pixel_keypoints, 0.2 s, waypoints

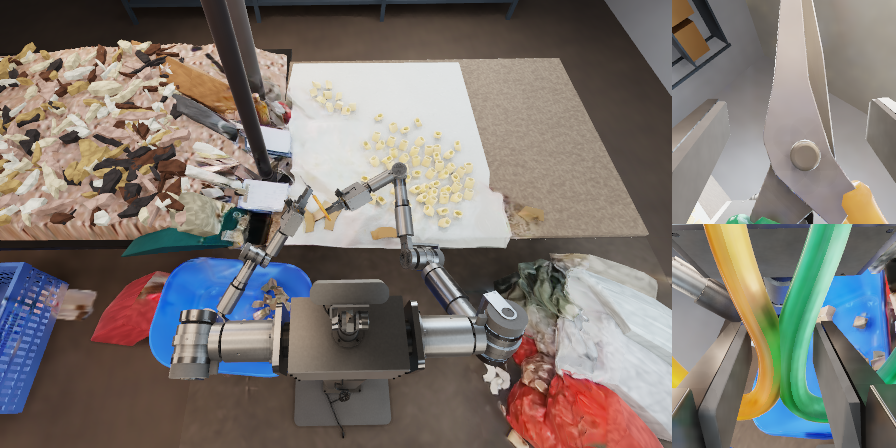R -32 -43 1206, -87 50 0, -17 -29 94, 23. L -96 -115 1174, 53 -83 -16, 18 29 -94, 52. Camera 1518, 0 -47 -88

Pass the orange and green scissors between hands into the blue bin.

R520457499492483509491481491 L456494500473452518473450484
